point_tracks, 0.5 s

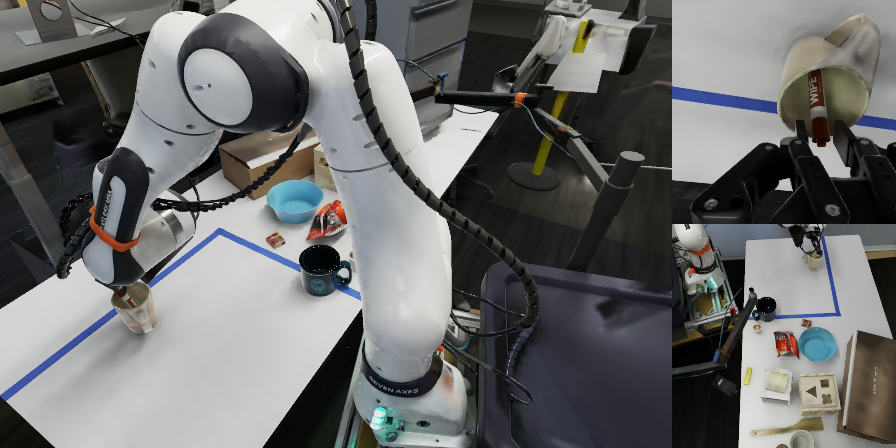R -457 127 894, -32 65 68, -35 59 -73, 29. Camera 797, 0 -78 -63
0: (125.2, 248.7, 0.812)
1: (134.7, 274.7, 0.912)
2: (118.4, 290.3, 0.876)

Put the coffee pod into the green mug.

0: (197.9, 228.4, 0.888)
1: (203.8, 249.6, 1.001)
2: (191.7, 275.8, 0.943)
